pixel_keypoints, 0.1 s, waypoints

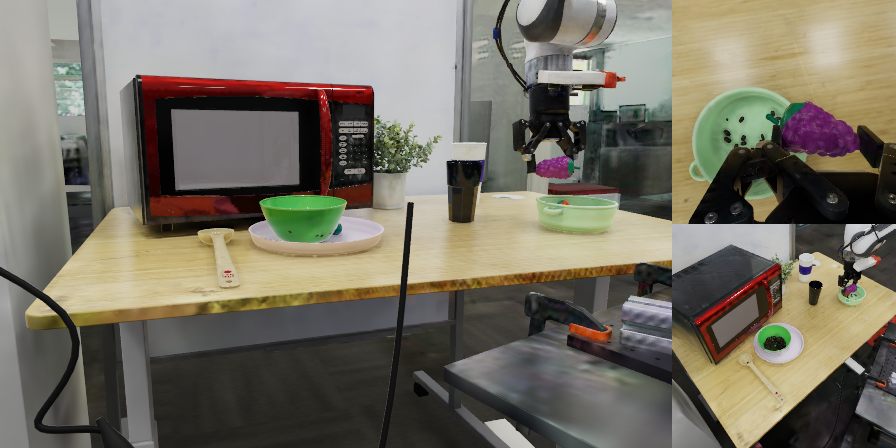R 423 -103 1012, 1 100 -4, -99 1 -12, 75. Camera 219, 0 -98 -20

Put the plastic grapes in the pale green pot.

R734339515748427526727429517
